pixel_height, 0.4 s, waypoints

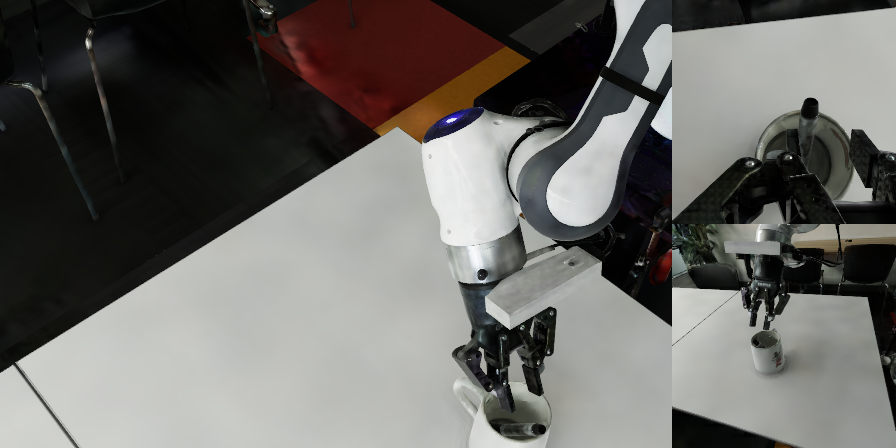R 222 921 547, 29 84 -47, -84 -1 -54, 40. Camera 1078, 0 75 66, 100 0 0

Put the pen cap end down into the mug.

R535356232521502511500
